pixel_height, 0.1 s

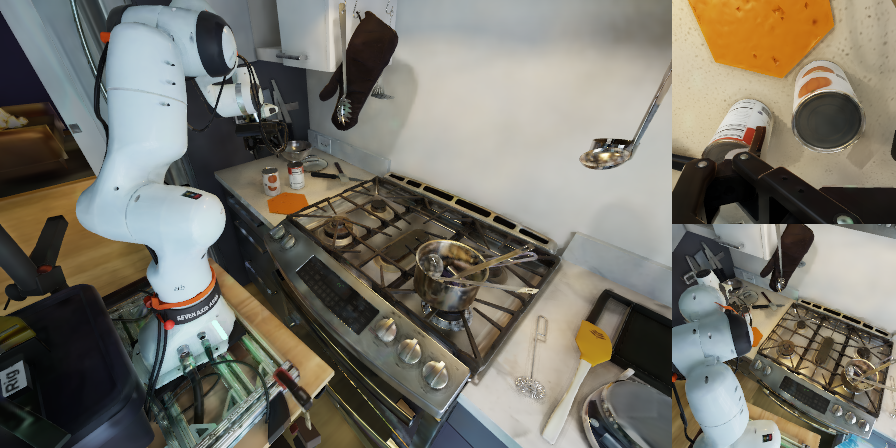R -296 444 1096, 7 99 14, -100 7 1, 89. Camera 630, -1 59 81, 100 1 0

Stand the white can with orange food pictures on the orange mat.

R267163154499503508499
